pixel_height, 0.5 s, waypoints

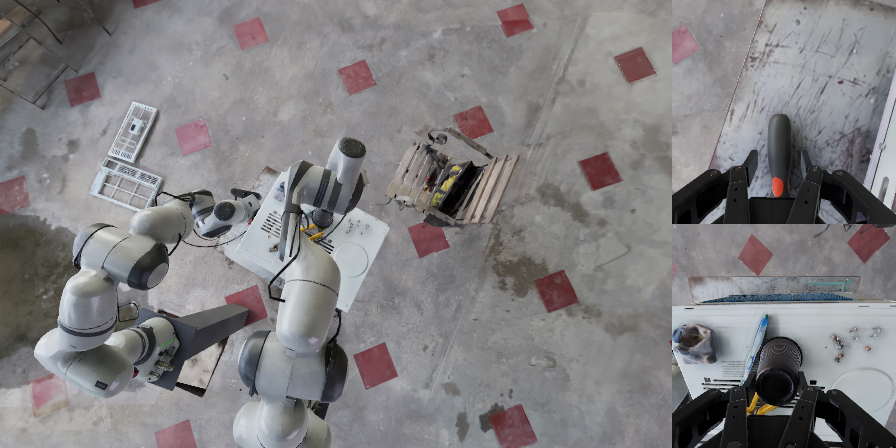R -32 1031 219, -19 96 -21, 88 7 -48, 51. L -377 1408 270, 3 99 16, 98 0 -20, 54. Camera 1432, 0 99 16, 100 0 0

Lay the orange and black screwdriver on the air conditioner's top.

R326209398500500500501 L253214020500499500448
